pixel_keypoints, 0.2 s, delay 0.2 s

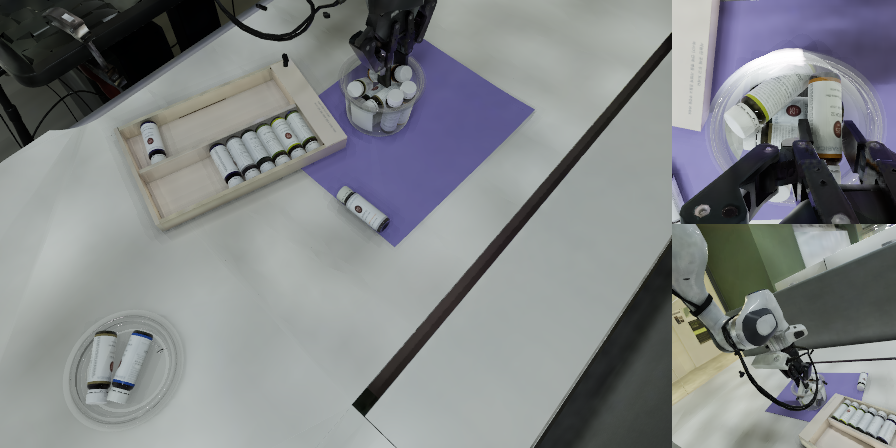R 79 -216 659, 7 52 85, 74 -60 30, 23. Camera 558, 0 -45 -89

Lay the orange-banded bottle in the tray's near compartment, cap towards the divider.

R557151496549275502559265492
